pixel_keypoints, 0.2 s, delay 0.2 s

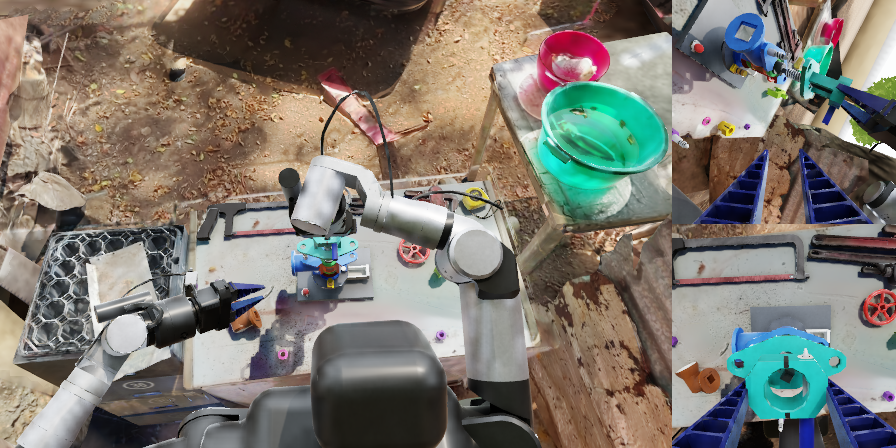R -21 25 998, 0 20 98, 100 -5 1, 64. L -168 150 954, 77 -23 60, 18 -82 -55, 30. Camera 1204, -2 -44 -90

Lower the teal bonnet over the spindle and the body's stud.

R491503508477519507506517507 L373630500425588498423616502
